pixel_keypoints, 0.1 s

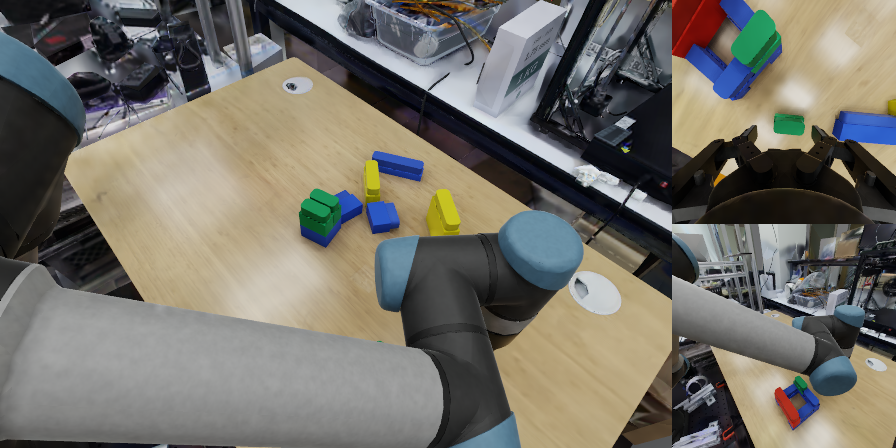R 202 197 601, 1 61 79, 19 -78 60, 85. Camera 671, 0 -61 -79

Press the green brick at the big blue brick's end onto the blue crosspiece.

R653634505630736501629635506
